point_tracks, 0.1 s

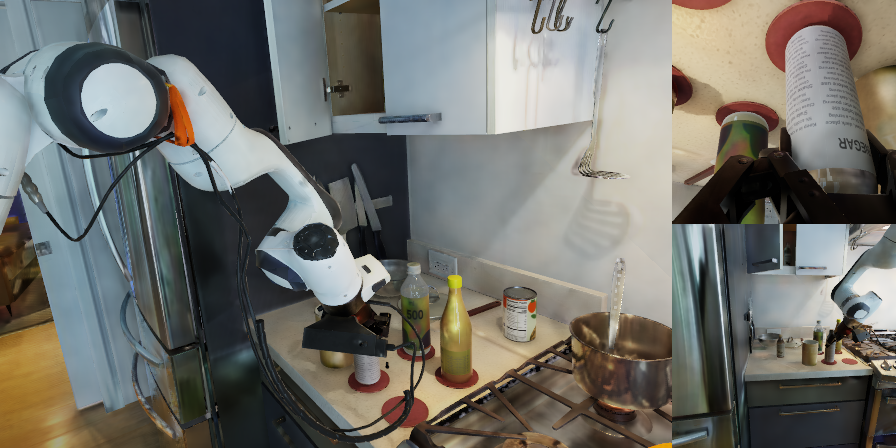R 62 235 918, 27 62 74, -93 -2 36, 53. Camera 565, -9 -97 -25
0: (351.3, 309.2, 0.829)
1: (382.2, 338.1, 0.905)
2: (349.1, 334.2, 0.931)

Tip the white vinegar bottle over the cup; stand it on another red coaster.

0: (352.3, 311.1, 0.831)
1: (374.0, 338.7, 0.914)
2: (359.5, 337.1, 0.925)
